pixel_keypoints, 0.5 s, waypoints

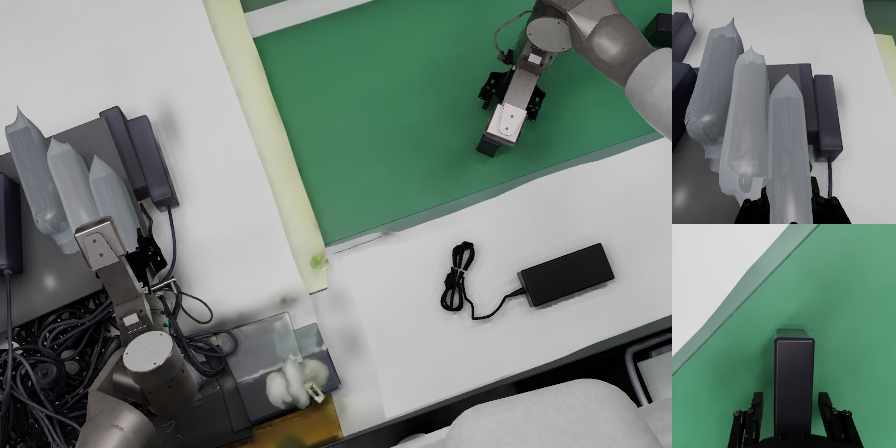R 269 -181 1328, -7 37 93, -90 -42 10, 54. L -287 26 1147, -30 -57 76, 92 -38 8, 32. Camera 1255, 0 -22 -97

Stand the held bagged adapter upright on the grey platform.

R689269500690345500646315500 L303611500299522499286531501
